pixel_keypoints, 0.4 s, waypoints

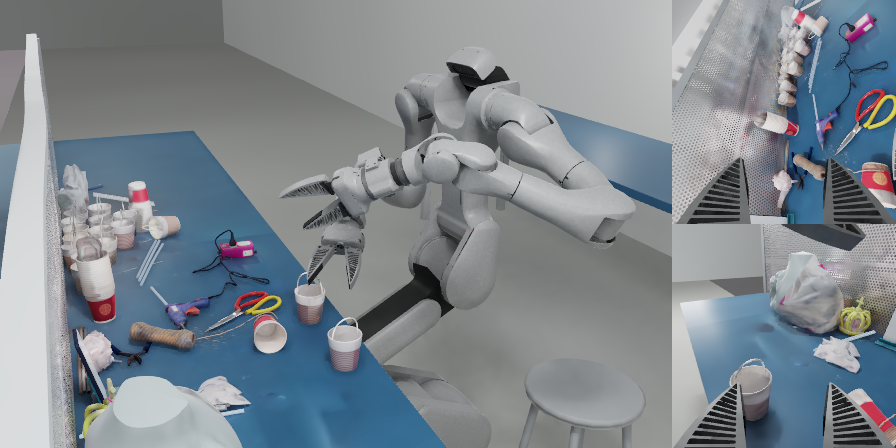R -13 127 1602, -22 66 -72, -97 -8 22, 86. L -82 -31 1517, -85 29 44, 51 68 53, 84. Base. Camera 818, 0 -94 -34

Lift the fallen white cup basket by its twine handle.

R479499563486556569444548575 L510452500475504501448451499 B500500500
